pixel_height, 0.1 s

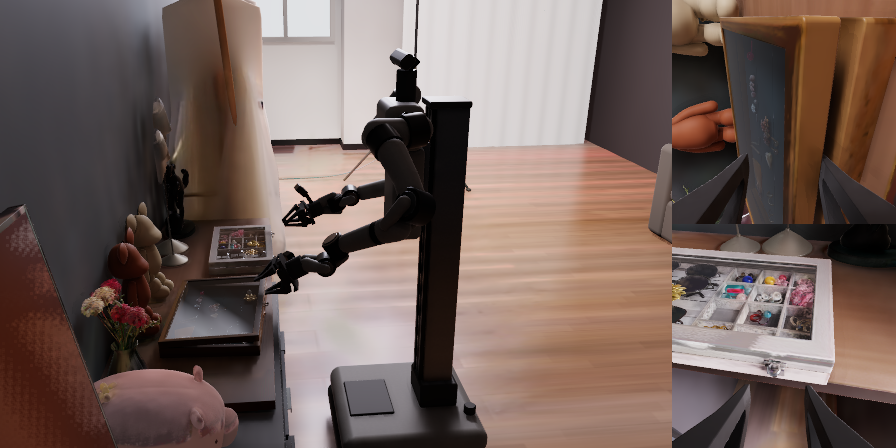R -176 789 2186, -91 34 -25, -26 0 96, 35. L -208 793 1671, -89 46 -4, 46 89 3, 44. Base. Camera 853, 0 34 94, 100 0 0

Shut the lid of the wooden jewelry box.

R286222064500500500501 L264284063500500502501 B500500500
